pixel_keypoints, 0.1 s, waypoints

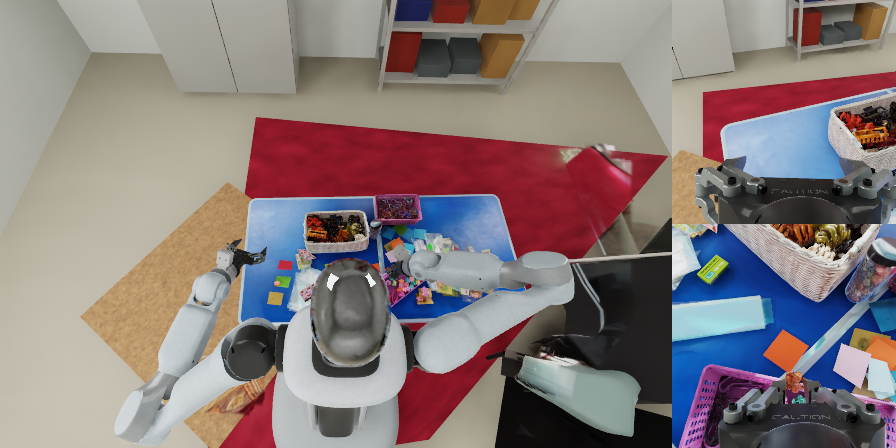R 213 185 1404, -24 18 95, 67 -68 30, 20. L -303 72 1297, 23 -41 88, 95 28 -12, 101. Camera 1432, 2 -46 -89

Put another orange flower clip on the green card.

R556565501541573501546565499
